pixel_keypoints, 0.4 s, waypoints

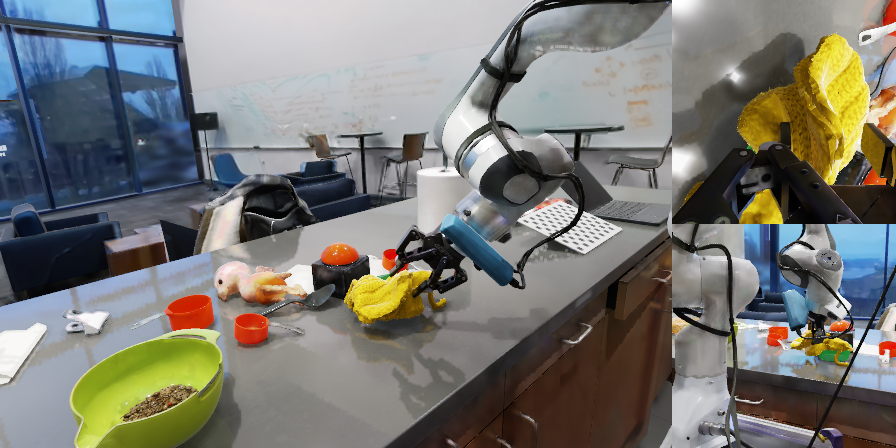R 131 111 763, -63 66 41, -74 -66 -8, 56. Camera 404, -6 -96 -26

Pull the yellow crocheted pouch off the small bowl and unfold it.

R616528501582605499555569498
